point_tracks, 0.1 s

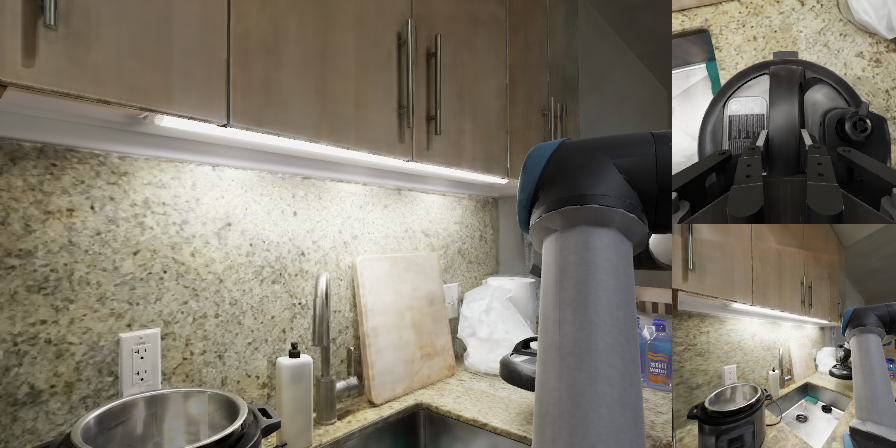R 498 264 1014, -20 94 29, 85 1 52, 26. Camera 436, 0 -100 2
0: (569.6, 291.9, 0.978)
1: (545.3, 339.3, 1.002)
2: (557.2, 336.8, 1.026)

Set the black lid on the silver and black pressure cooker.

0: (563.9, 269.0, 0.939)
1: (541.8, 318.2, 0.968)
2: (546.9, 317.3, 0.979)
